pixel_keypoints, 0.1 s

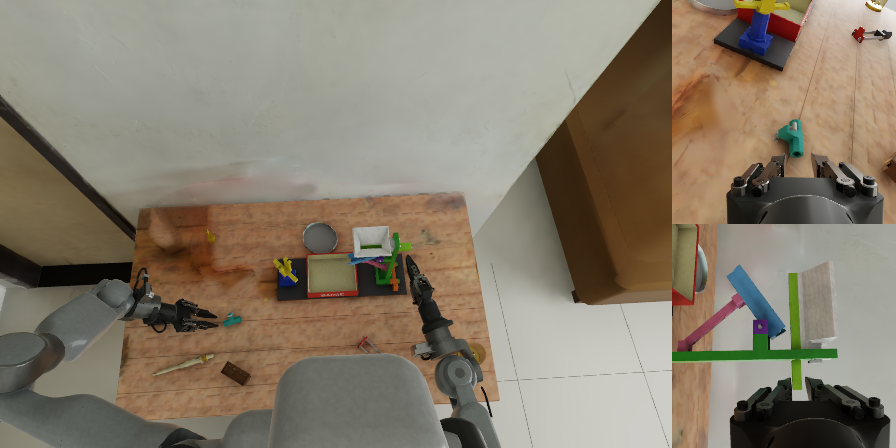R 190 95 1126, -29 -85 43, -1 -45 -89, 19. L -351 280 1236, 74 30 61, 30 66 -69, 30. Camera 1272, 0 -44 -90

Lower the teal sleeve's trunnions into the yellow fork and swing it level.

R589617500571559503573549497 L341635504382653506380636502
